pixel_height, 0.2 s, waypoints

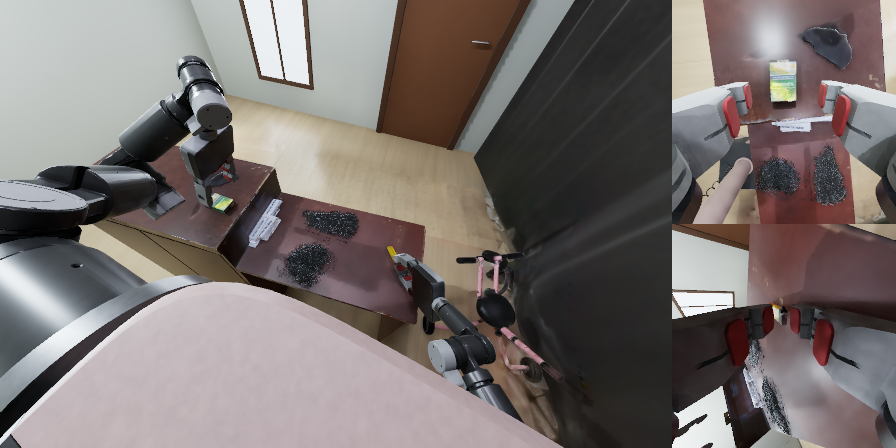R 253 800 375, -17 60 78, 13 80 -59, 30. L -411 566 538, -34 93 15, 41 1 91, 106. Base. Head 28 55. Camera 834, 0 82 57, 100 0 0

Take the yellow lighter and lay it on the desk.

R398261034500500500505 L219190268 B500500500 E500500
